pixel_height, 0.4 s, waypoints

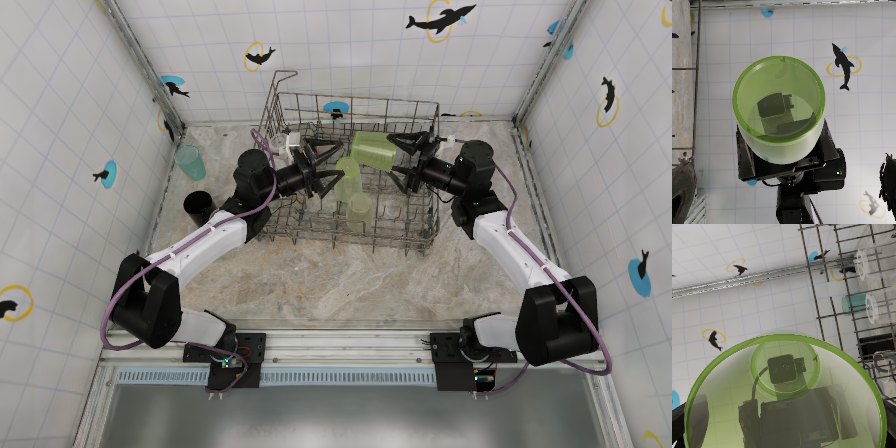R 94 636 528, -84 5 54, -5 98 -17, 82. L -20 630 508, 91 -2 42, -1 -100 -2, 95. Camera 954, -3 87 49, 100 4 0

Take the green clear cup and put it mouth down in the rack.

R391150324503501500459 L338160323500500500501
